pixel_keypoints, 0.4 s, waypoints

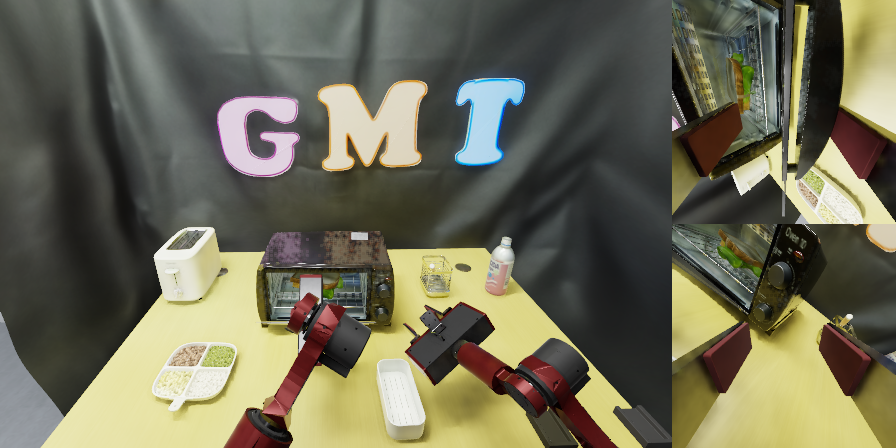R 192 220 734, -27 -9 96, 78 -60 17, 58. L -48 220 719, -1 33 94, 1 94 -33, 71. Base. Camera 640, -1 -91 -41

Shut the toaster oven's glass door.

R596678518563657527586630513 L477576559479623548480562551 B500500497
